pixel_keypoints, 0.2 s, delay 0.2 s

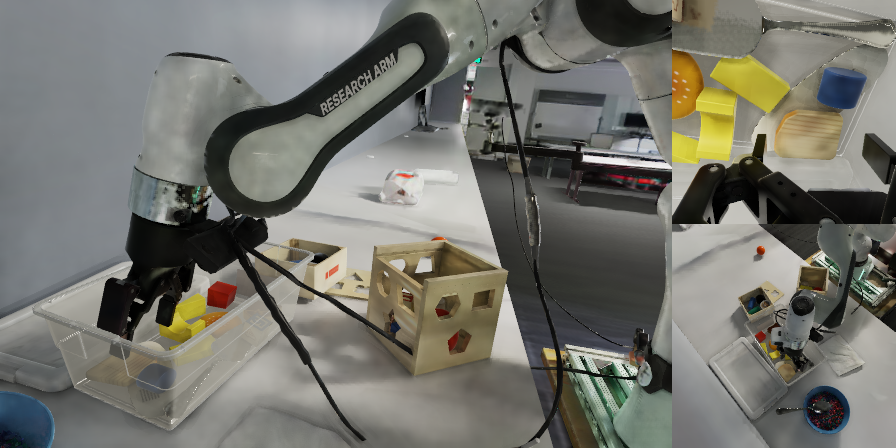R -243 143 525, -29 92 25, -20 20 -96, 82. Camera 357, 8 -96 -29

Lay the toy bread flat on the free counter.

R322549500329649506274709499
